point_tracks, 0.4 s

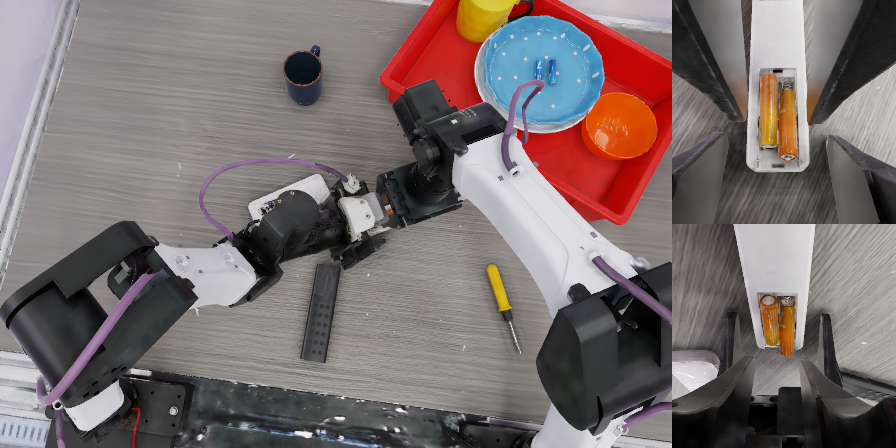R 81 -20 719, -10 25 96, 35 92 -20, 29. L 60 -4 757, 87 -23 44, 35 92 -20, 63. Camera 756, 0 -22 -98
0: (407.9, 185.5, 0.604)
1: (382.5, 196.9, 0.724)
2: (394.2, 225.6, 0.714)
10: (307.0, 240.0, 0.704)
11: (382.6, 245.4, 0.748)
12: (364.0, 198.6, 0.765)

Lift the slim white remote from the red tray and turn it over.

0: (404.4, 187.4, 0.611)
1: (381.6, 198.9, 0.732)
2: (392.9, 227.1, 0.722)
10: (307.5, 240.9, 0.709)
11: (378.4, 234.6, 0.756)
12: (368.9, 210.7, 0.765)
